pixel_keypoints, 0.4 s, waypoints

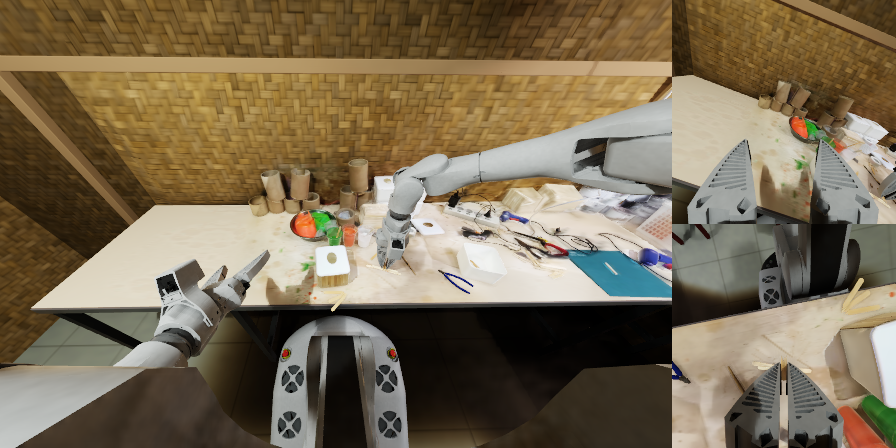R 182 152 703, 0 75 66, -98 -12 13, 9. L -246 103 511, -2 -31 95, 94 -33 -9, 119. Base. Camera 637, 1 -75 -66

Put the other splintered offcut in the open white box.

R599513465591549469583549464 L386599500434543500387569501 B500500500
